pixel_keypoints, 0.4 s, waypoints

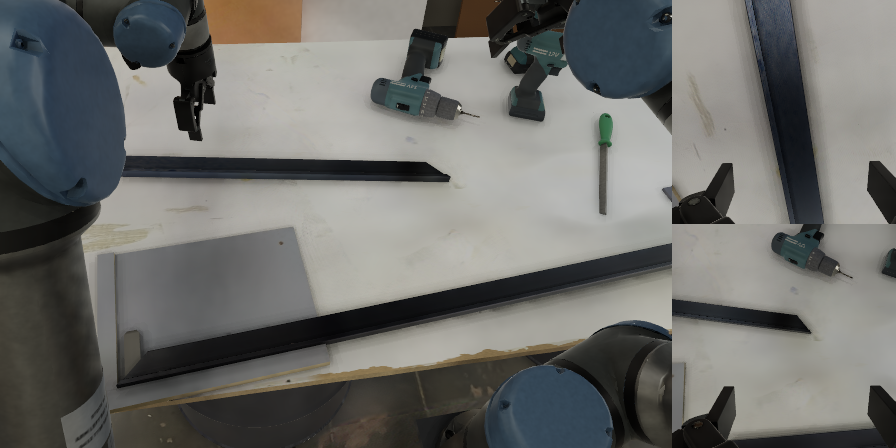R 231 -212 628, -16 17 97, 98 -10 18, 88. L -234 -181 919, -5 58 81, 10 -81 58, 88. Camera 763, 9 -60 -79

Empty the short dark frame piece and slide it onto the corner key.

L409321583414366570411426573
